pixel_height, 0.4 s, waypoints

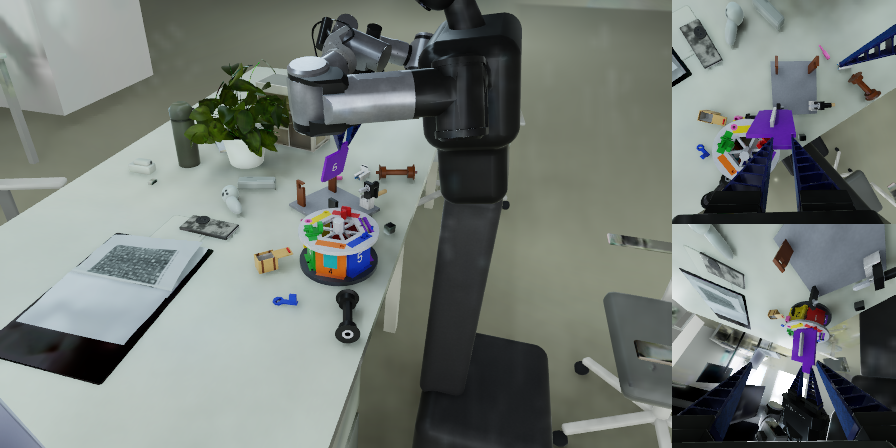R -37 533 1389, -22 69 -69, 95 30 0, 95. L 18 552 1250, -16 94 31, 74 -9 66, 28. Camera 834, 0 54 84, 100 0 0

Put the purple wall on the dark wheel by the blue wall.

R323118301501501501501 L353156274491443477483
